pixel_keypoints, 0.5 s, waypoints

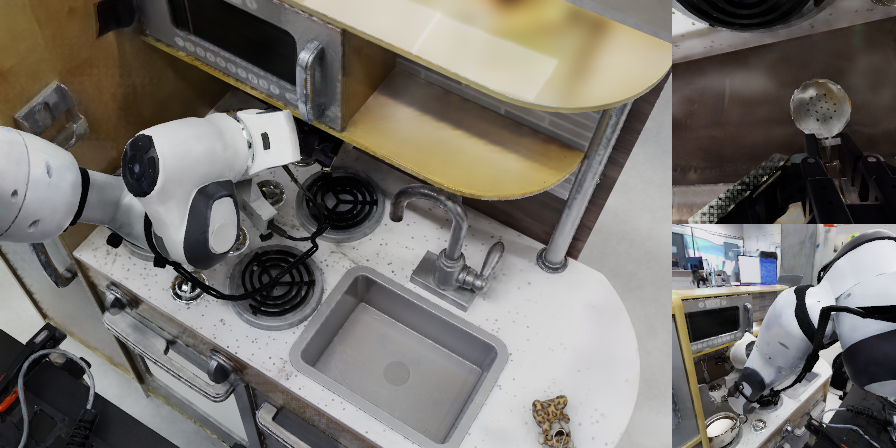R 3 -143 1132, 64 -23 73, -65 -66 37, 18. Camera 990, 0 -55 -84

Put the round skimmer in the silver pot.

R438371499501358502492345496
